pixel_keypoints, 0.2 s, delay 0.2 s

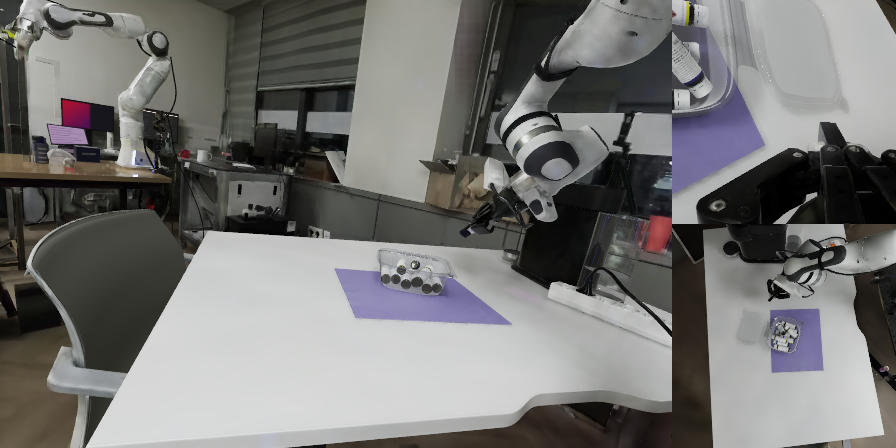R 347 22 884, -52 56 64, 38 -52 77, 0. Camera 289, 13 -97 -20

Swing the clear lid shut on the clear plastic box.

R657510528620550522621541529
